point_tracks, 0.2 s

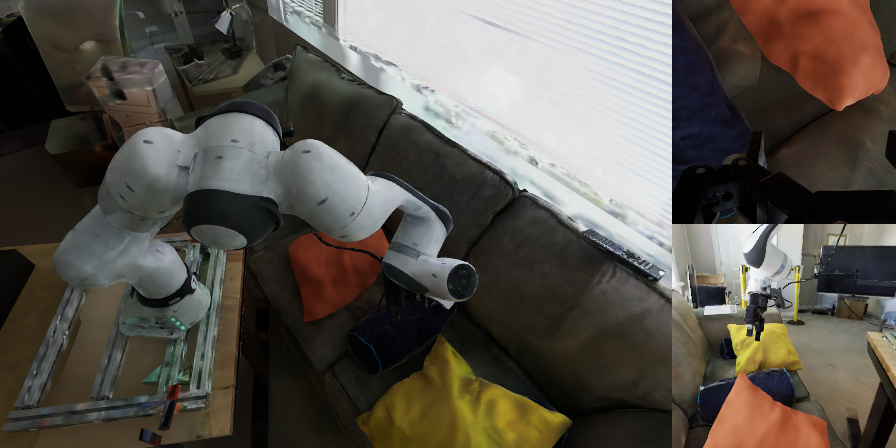R 188 138 954, -14 9 99, -12 -99 7, 88. Camera 1353, 0 -63 -78
0: (417.2, 274.0, 0.836)
1: (403.7, 290.4, 0.950)
2: (398.5, 253.0, 0.958)

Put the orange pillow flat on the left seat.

0: (418.4, 282.5, 0.856)
1: (407.9, 291.1, 0.979)
2: (397.3, 256.8, 0.971)
